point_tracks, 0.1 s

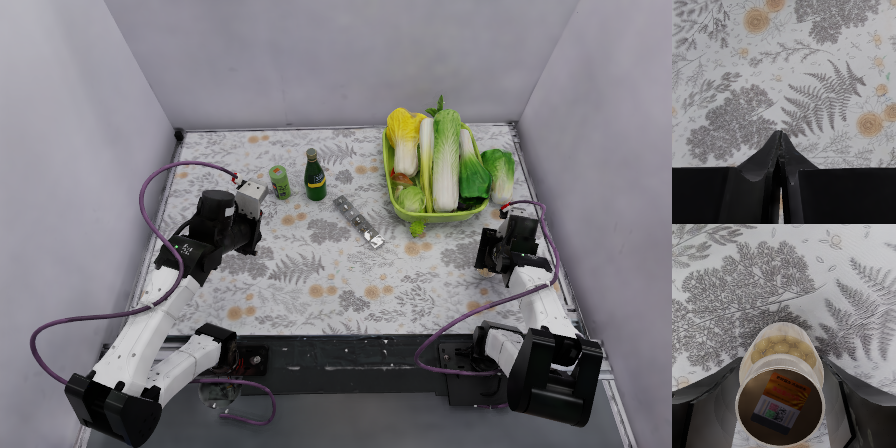R 400 94 977, 16 -11 98, 97 17 -14, 51. L -178 24 871, 33 -25 91, 91 34 -24, 0. Camera 943, -3 -52 -85
0: (504.1, 271.4, 0.859)
1: (477.3, 258.0, 0.982)
2: (505.9, 263.2, 0.972)
10: (227.4, 251.0, 0.762)
11: (262.2, 236.1, 0.869)
12: (254.7, 233.1, 0.874)

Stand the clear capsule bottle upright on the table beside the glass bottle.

0: (507.4, 267.6, 0.841)
1: (487.9, 256.1, 0.961)
2: (500.4, 258.3, 0.956)
10: (227.4, 250.8, 0.762)
11: (262.2, 236.1, 0.869)
12: (254.7, 233.1, 0.874)
